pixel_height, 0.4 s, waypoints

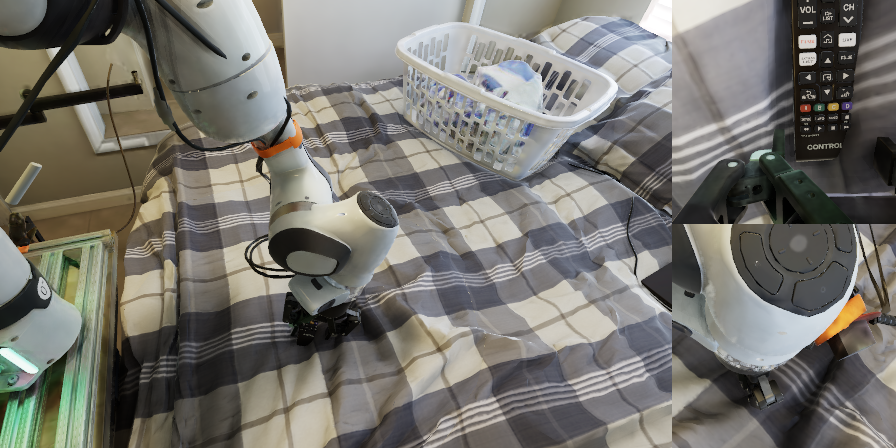R -29 703 390, -28 96 -3, 96 28 -7, 60. Camera 787, 2 71 70, 100 -3 0

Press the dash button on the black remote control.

R313319118509463500496
